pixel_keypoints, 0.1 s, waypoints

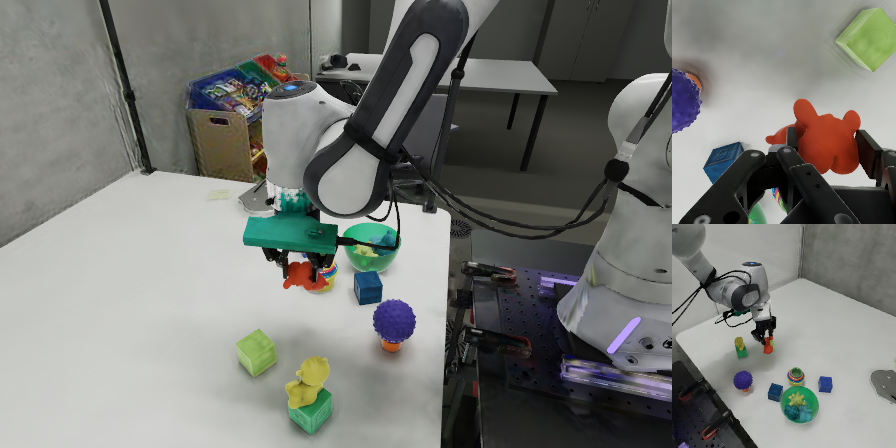R -66 93 707, -2 78 62, -99 -10 9, 52. Camera 640, 0 -84 -54

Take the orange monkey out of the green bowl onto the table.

R442532431456599461438596452
